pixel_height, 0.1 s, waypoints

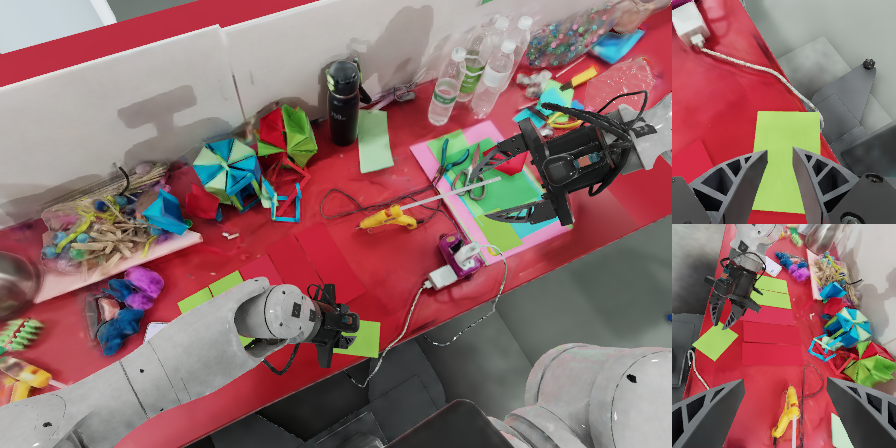R 221 502 297, -72 69 -1, -39 -39 83, 57. L 30 813 160, 52 85 6, -5 10 -99, 29. Camera 892, 0 90 44, 100 0 0

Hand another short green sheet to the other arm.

R486193390500500500501 L340351030489507514502
